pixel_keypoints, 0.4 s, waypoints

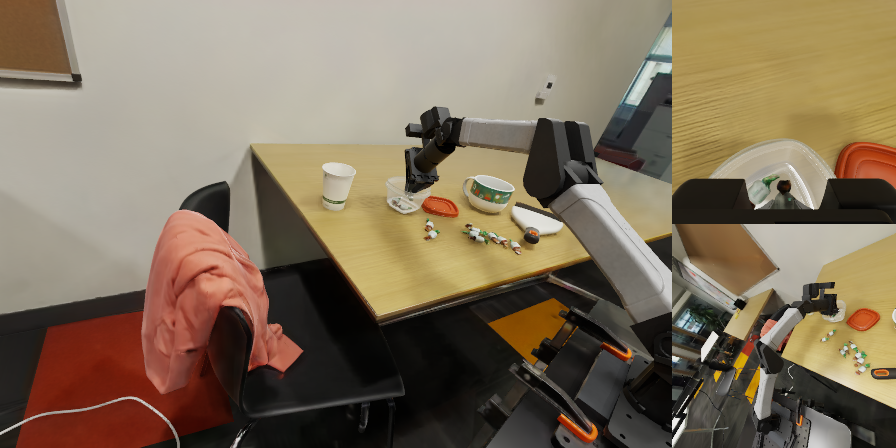R 213 -93 938, -25 29 92, 97 3 25, 16. Camera 410, 16 -85 -50

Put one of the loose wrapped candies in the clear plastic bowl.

R591428514566451514574452512
